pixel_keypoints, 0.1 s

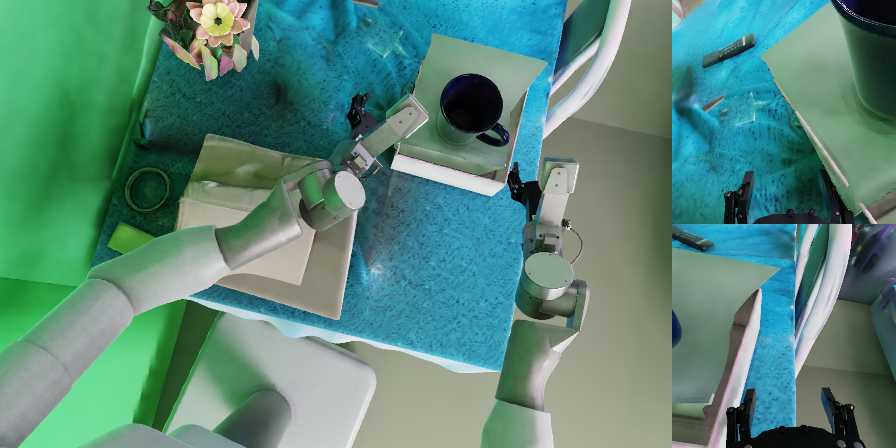R 359 -93 932, 21 -72 66, 98 13 -17, 69. L 78 -198 943, 36 -61 71, 69 68 24, 69. Camera 968, -1 -18 -98

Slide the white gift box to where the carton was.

R709514494678438497732447497 L534410489573390490541329490
